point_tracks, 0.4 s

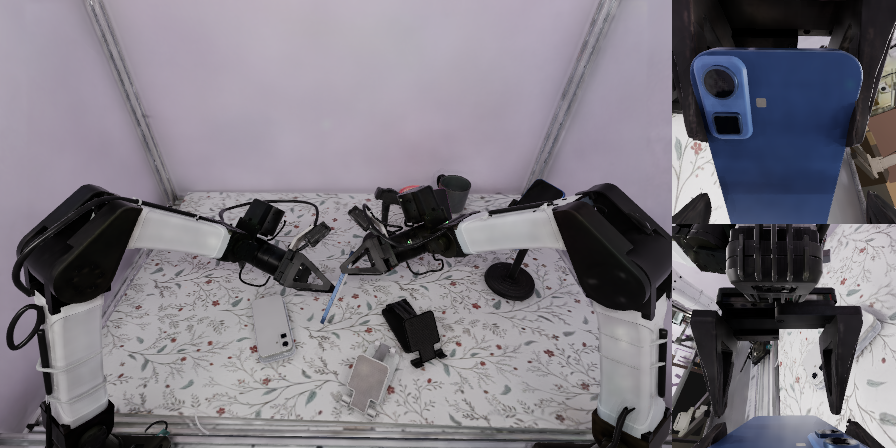R 24 89 682, -93 38 0, 8 20 98, 72. L -19 120 672, 90 41 -15, -6 -23 -97, 94. Camera 668, -2 -76 -64
0: (404.7, 246.2, 0.681)
1: (346.9, 267.4, 0.637)
2: (349.2, 270.8, 0.726)
10: (272.3, 259.8, 0.690)
11: (323.5, 284.4, 0.616)
12: (328.8, 287.6, 0.727)

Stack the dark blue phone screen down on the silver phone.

0: (404.8, 245.9, 0.681)
1: (347.2, 267.5, 0.644)
2: (349.0, 270.2, 0.718)
10: (277.5, 261.8, 0.693)
11: (329.9, 287.1, 0.622)
12: (333.2, 288.3, 0.734)
